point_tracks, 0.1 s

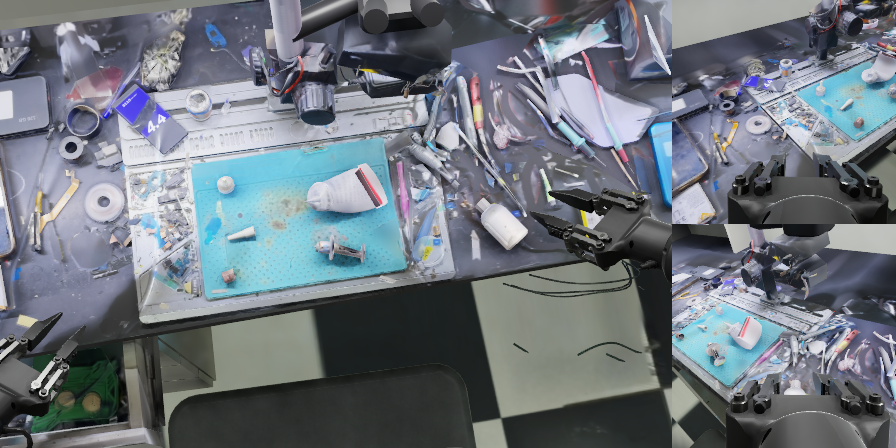R 249 -21 1120, -65 -30 70, 67 -66 34, 37. L -311 118 1103, 37 -55 75, 89 45 -11, 32. Camera 1209, 0 -25 -97
0: (636.2, 237.3, 1.036)
1: (532.9, 221.9, 1.111)
2: (561.9, 190.1, 1.130)
10: (1.9, 397.0, 1.013)
11: (87.0, 336.6, 1.100)
12: (48.4, 315.9, 1.106)

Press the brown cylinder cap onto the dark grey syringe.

0: (607.3, 231.2, 1.034)
1: (506.5, 223.0, 1.111)
2: (533.4, 189.5, 1.129)
10: (10.0, 389.2, 1.016)
11: (97.7, 333.9, 1.103)
12: (61.0, 311.1, 1.109)
